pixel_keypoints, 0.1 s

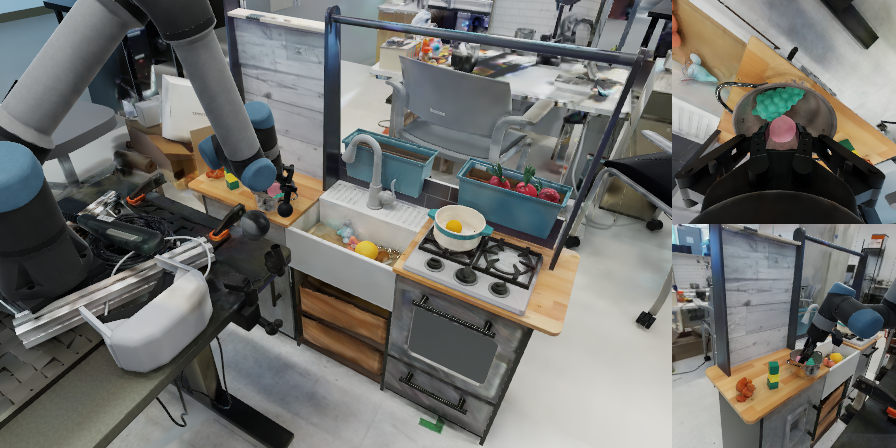R -181 -107 1291, 3 54 84, -100 6 0, 40. Camera 758, 0 -79 -62

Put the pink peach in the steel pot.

R432408502451446502426449502
